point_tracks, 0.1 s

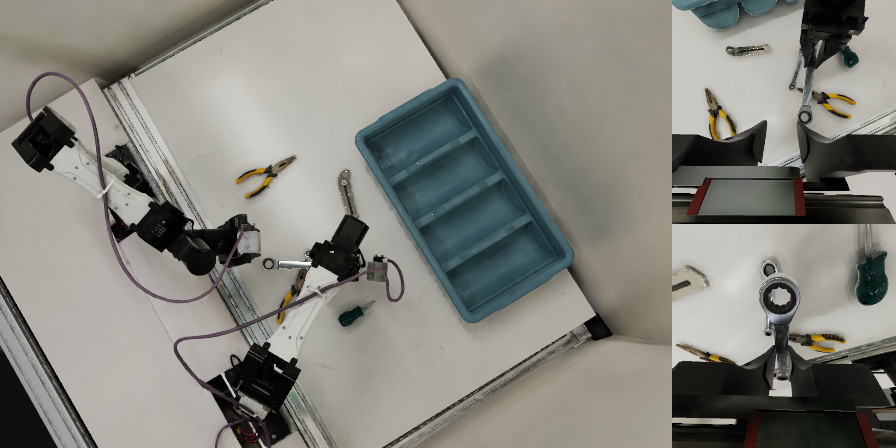R -31 97 1260, 5 13 99, -3 99 -13, 19. L -180 42 1216, 83 -2 56, 11 99 -13, 50. Camera 1340, 0 -12 -99
0: (318.5, 262.6, 1.141)
1: (322.8, 257.4, 1.262)
2: (322.2, 274.1, 1.257)
10: (204.3, 244.9, 1.149)
11: (257.3, 258.2, 1.212)
12: (254.4, 227.1, 1.221)

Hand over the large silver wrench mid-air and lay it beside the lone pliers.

0: (308.5, 261.3, 1.134)
1: (313.5, 260.6, 1.254)
2: (313.4, 269.3, 1.251)
10: (201.2, 253.1, 1.147)
11: (254.8, 266.1, 1.208)
12: (252.3, 234.8, 1.216)
